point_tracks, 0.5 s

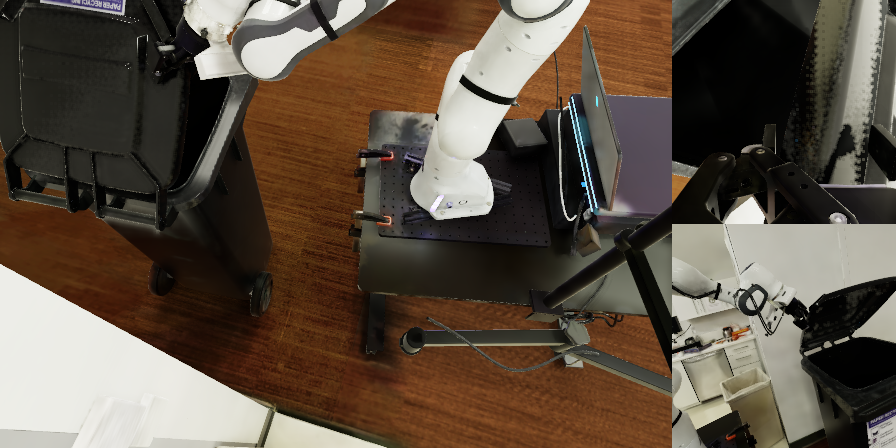R -332 -301 878, -62 33 71, -61 35 -71, 69. Camera 1049, -1 -46 -89
0: (196.3, 38.8, 0.793)
1: (191.6, 74.1, 0.909)
2: (153.1, 78.8, 0.846)

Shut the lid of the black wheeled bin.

0: (216.6, 42.4, 0.881)
1: (206.5, 82.3, 0.988)
2: (171.3, 77.4, 0.919)
